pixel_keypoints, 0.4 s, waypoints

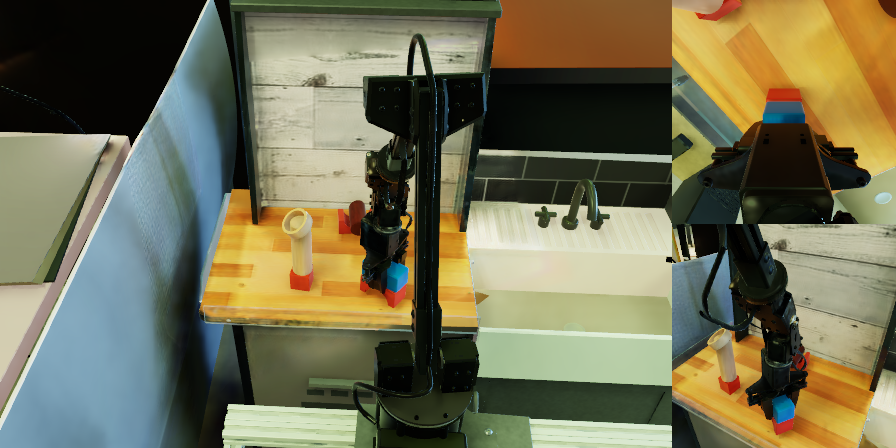R 69 75 958, -1 78 63, 62 -49 61, 30. Camera 723, 0 -76 -65

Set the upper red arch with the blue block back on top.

R544398507536510516545487510
